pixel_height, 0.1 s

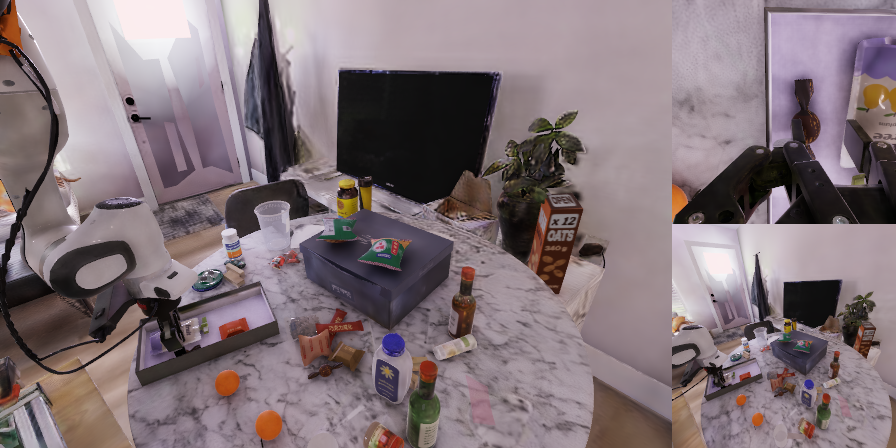R -377 551 508, 0 100 0, -43 0 90, 36. Camera 588, -3 47 88, 100 6 0

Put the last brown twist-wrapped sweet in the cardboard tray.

R177337062500501500501
